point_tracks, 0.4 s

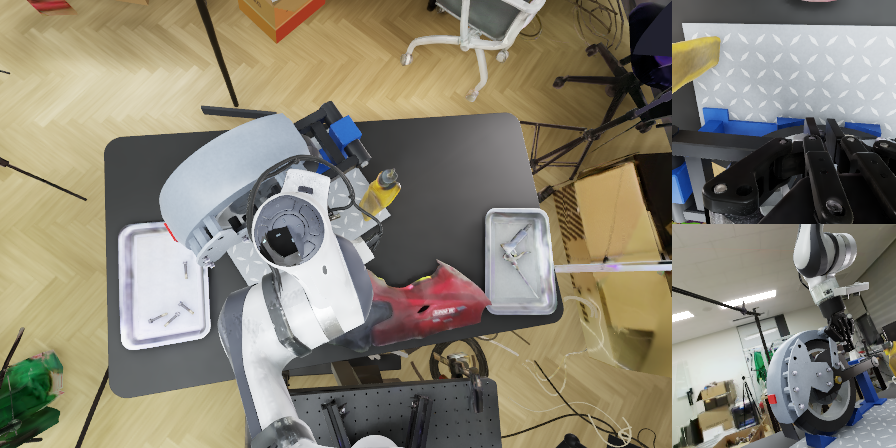R -66 12 646, -5 1 100, -84 54 -5, 13. Camera 904, 13 -17 -98
0: (299.5, 230.5, 0.526)
1: (310.3, 225.7, 0.647)
2: (296.7, 234.3, 0.646)

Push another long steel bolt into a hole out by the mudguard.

0: (294.1, 222.1, 0.525)
1: (303.1, 221.6, 0.645)
2: (294.8, 227.0, 0.644)
